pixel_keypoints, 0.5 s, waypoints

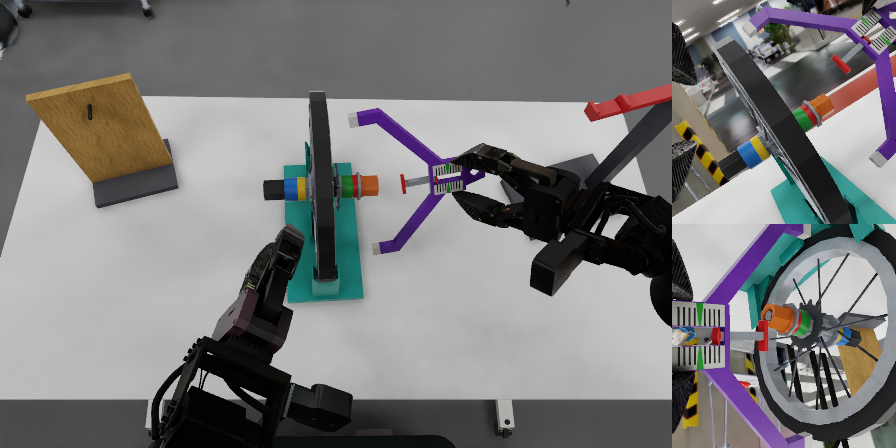R 173 -69 747, -74 -32 59, -17 -75 -63, 54. L -71 16 644, 14 -69 71, -54 55 64, 43. Camera 861, 3 -42 -90

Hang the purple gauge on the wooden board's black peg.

R735447401647431405644403437 L527541424524467444553418450
